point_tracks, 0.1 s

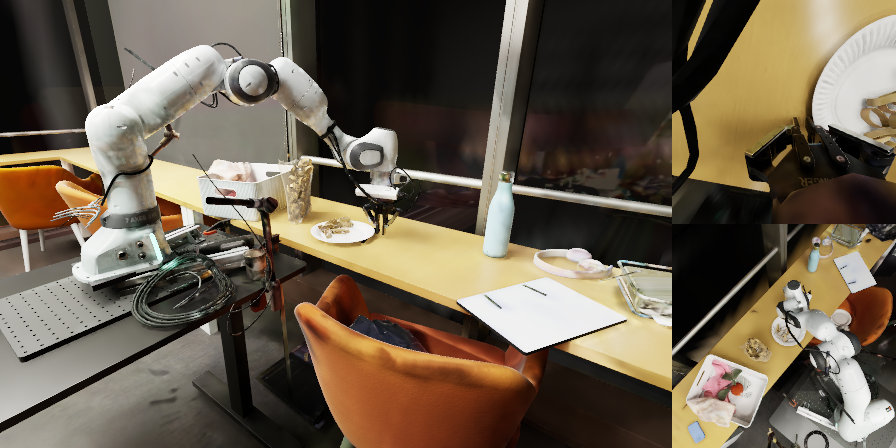R 157 23 1240, 0 94 34, -91 -14 38, 19. Camera 466, -1 -94 -34
0: (382.2, 197.4, 1.199)
1: (386.1, 231.3, 1.232)
2: (375.5, 229.7, 1.247)

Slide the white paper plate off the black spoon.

0: (376.2, 196.3, 1.208)
1: (380.2, 230.0, 1.241)
2: (370.0, 228.4, 1.257)
